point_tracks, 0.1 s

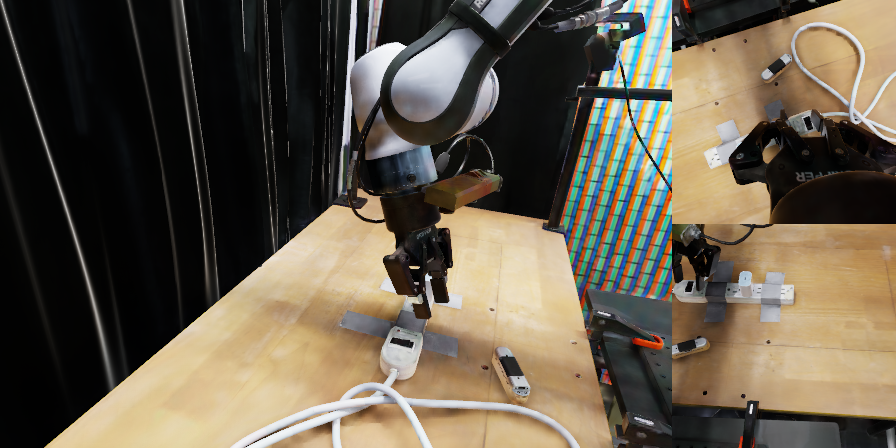R 136 112 596, 25 96 14, -65 27 -71, 50. Camera 426, 4 -92 -40
0: (413.3, 222.2, 0.579)
1: (444.0, 294.0, 0.621)
2: (419.9, 314.4, 0.571)

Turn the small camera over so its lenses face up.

0: (432.6, 213.8, 0.591)
1: (470.0, 289.4, 0.613)
2: (434.8, 305.3, 0.570)
